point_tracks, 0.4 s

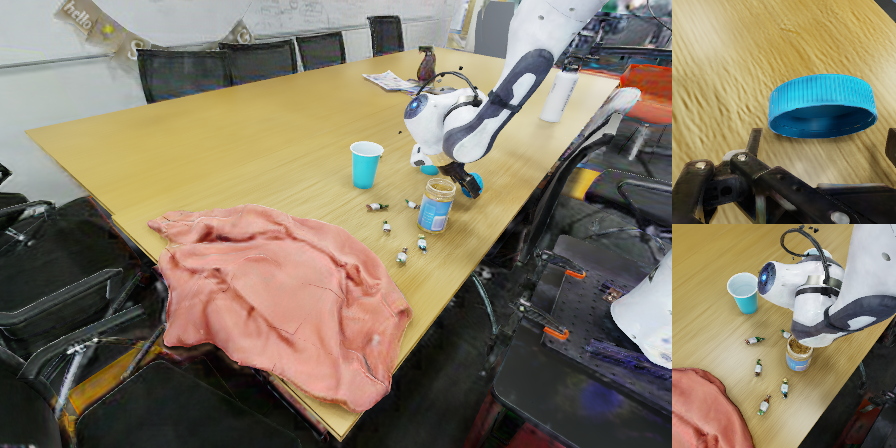R 385 -104 1007, 60 48 64, 34 58 -74, 88. Camera 533, 5 -80 -60
0: (451.5, 164.5, 0.930)
1: (456.0, 179.7, 1.047)
2: (478.9, 198.0, 0.967)

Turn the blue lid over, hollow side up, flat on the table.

0: (453.1, 164.5, 0.934)
1: (458.7, 178.4, 1.050)
2: (481.6, 196.8, 0.970)
